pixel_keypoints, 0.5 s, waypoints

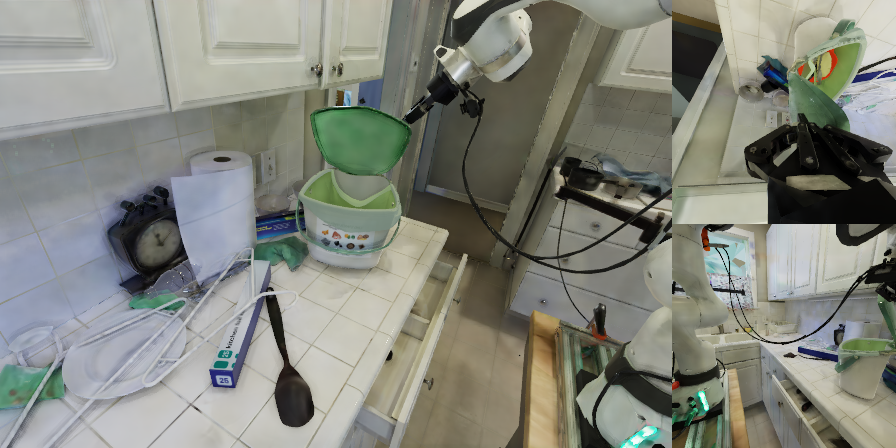R 173 -261 879, -65 55 52, -28 46 -84, 1. Camera 586, 7 -86 -50

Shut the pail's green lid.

R599335438562386442562387450
